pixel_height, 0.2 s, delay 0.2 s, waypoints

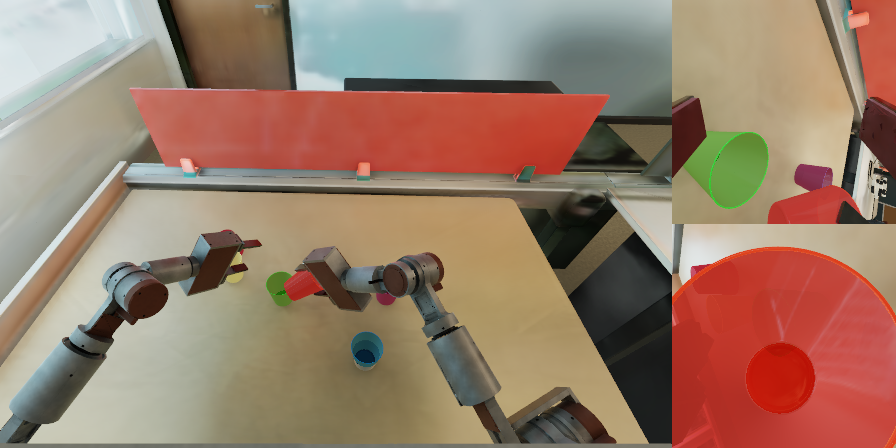R -65 684 447, -59 67 44, 55 74 -38, 74. L -226 665 508, 55 57 62, 51 -81 29, 79. Base. Camera 831, 0 73 68, 100 0 0

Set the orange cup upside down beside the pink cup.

R314265166469530537458 L268264185489490453499 B499500500
